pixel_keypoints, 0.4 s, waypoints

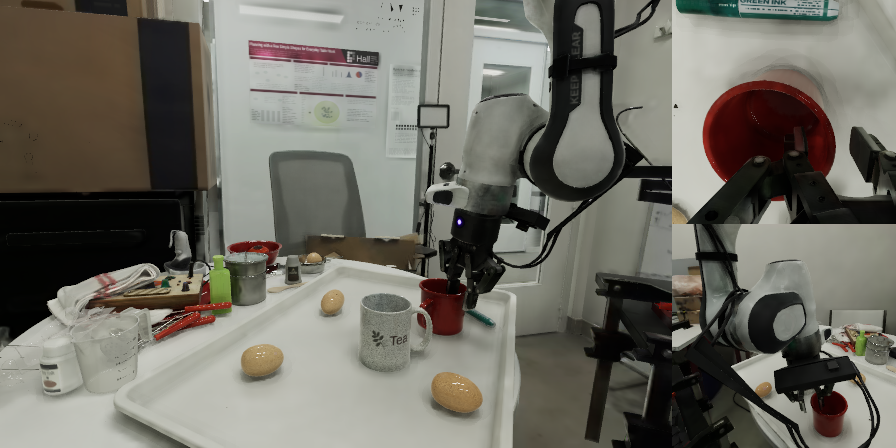R 221 134 647, -8 95 30, 41 31 -86, 38. Camera 326, 1 -98 -18

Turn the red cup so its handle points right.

R635519500612603497633625504
